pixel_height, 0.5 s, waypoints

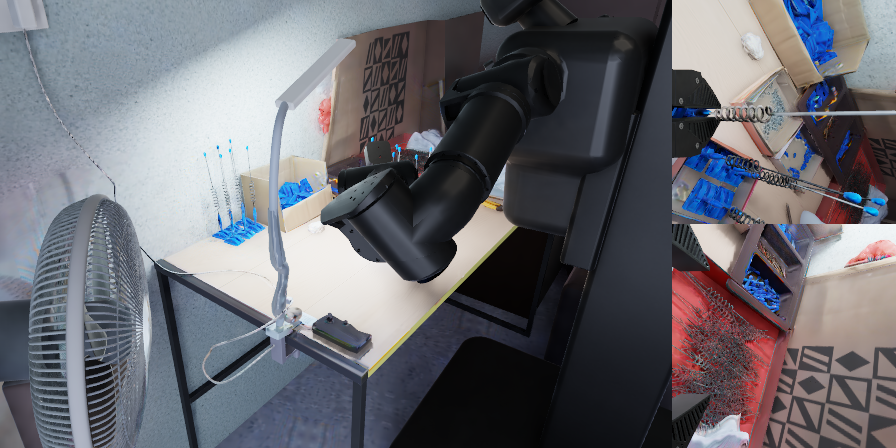R 354 476 1518, -79 58 20, 24 1 97, 108. L 88 532 1034, -11 65 75, 99 0 15, 8. Camera 626, 0 47 88, 100 -1 0

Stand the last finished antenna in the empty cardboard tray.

L386217097501500499492
